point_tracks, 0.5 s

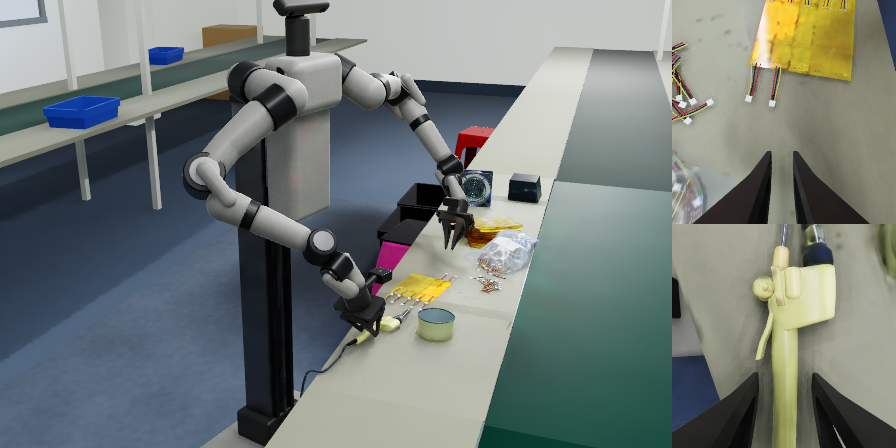R 74 239 1671, 27 74 62, 78 21 -59, 37. L 315 59 2044, -26 89 -37, -93 -13 35, 15. Base. Camera 818, 0 -94 -34
0: (355.5, 293.4, 1.597)
1: (358.7, 325.6, 1.688)
2: (378.9, 333.0, 1.655)
10: (458.1, 207.2, 2.089)
11: (443.4, 244.6, 2.050)
12: (455.7, 246.3, 2.038)
base: (0.000, 0.000, 0.000)

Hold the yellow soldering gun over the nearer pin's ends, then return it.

0: (348.9, 277.6, 1.569)
1: (351.9, 310.7, 1.662)
2: (372.7, 318.2, 1.629)
10: (458.1, 207.2, 2.089)
11: (443.4, 244.5, 2.050)
12: (455.7, 246.3, 2.038)
base: (0.000, 0.000, -0.001)
